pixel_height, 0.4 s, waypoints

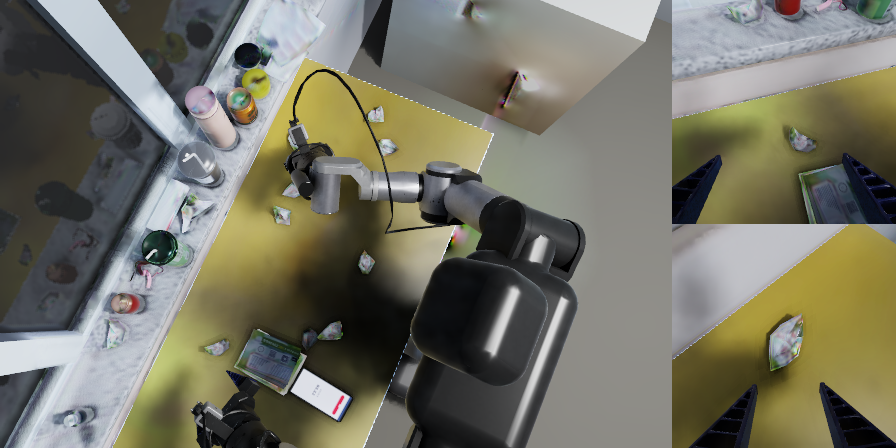R -91 1355 452, -28 75 60, 91 0 42, 54. L -275 1206 -167, -61 61 51, 63 -1 77, 103. Camera 1429, 0 98 18, 100 0 0

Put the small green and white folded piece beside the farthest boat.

R298139027500488501505
